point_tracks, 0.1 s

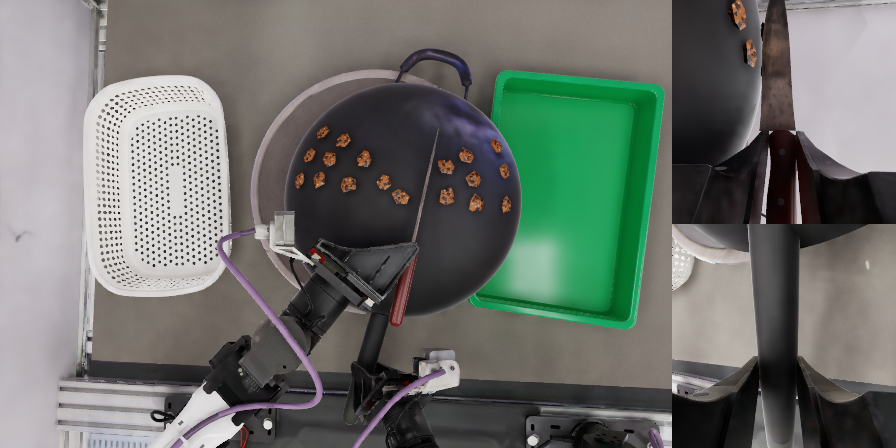R 49 216 754, -28 -70 66, 88 10 47, 30. L 81 30 612, 64 -76 10, 7 -8 -99, 23. Camera 857, -12 -4 -99
0: (396.6, 445.4, 0.675)
1: (353.9, 367.6, 0.743)
2: (381.8, 366.3, 0.766)
10: (339.6, 325.1, 0.599)
11: (405.6, 248.0, 0.591)
12: (398.4, 248.9, 0.633)

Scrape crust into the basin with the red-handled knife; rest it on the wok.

0: (396.7, 445.4, 0.675)
1: (362.5, 367.2, 0.750)
2: (373.6, 366.6, 0.759)
10: (339.7, 323.7, 0.603)
11: (402.4, 246.2, 0.598)
12: (399.8, 246.0, 0.618)
